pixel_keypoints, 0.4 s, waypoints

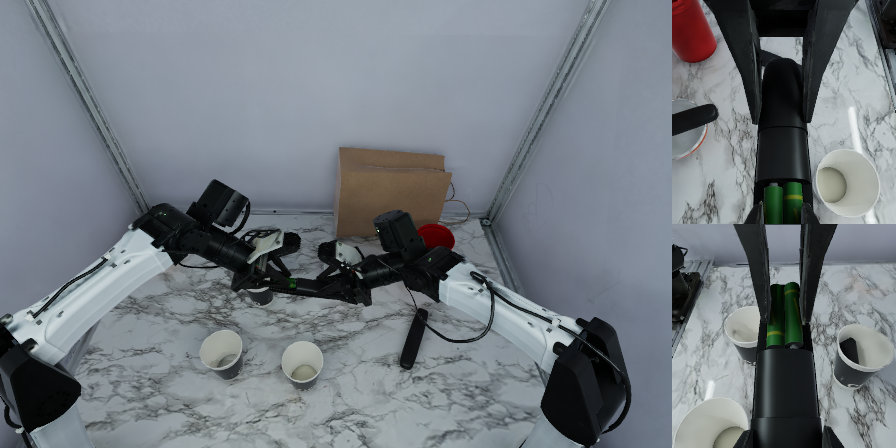R -26 124 702, -91 29 30, -1 -73 69, 33. L -102 106 683, 73 47 49, 1 72 -70, 20. Camera 853, 2 -68 -73

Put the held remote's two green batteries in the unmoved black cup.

R546571503489600522489587489 L377510491431564494434545487
